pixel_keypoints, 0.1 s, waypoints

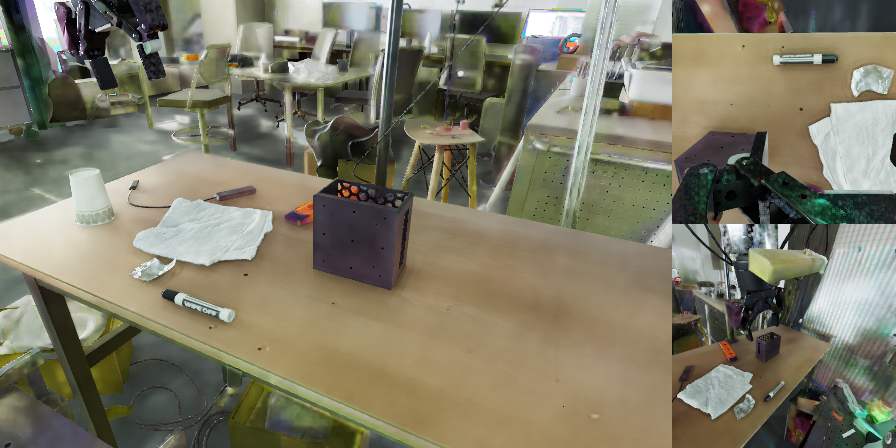R -243 -166 506, 21 90 37, -86 -1 51, 87. Camera 388, 2 -89 -45

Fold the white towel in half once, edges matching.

R267144524333294530284311515
